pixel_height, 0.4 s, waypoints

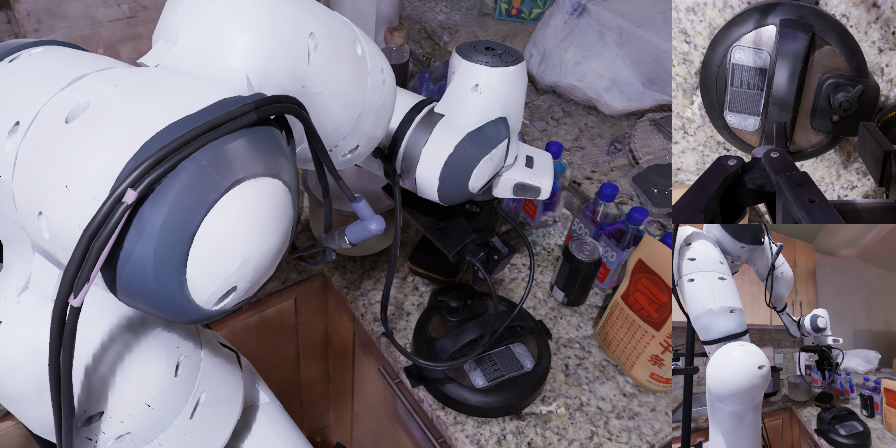R 185 691 581, 8 100 0, -51 4 86, 48. Camera 921, 0 72 69, 100 0 0

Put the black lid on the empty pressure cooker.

R478270242505522498505
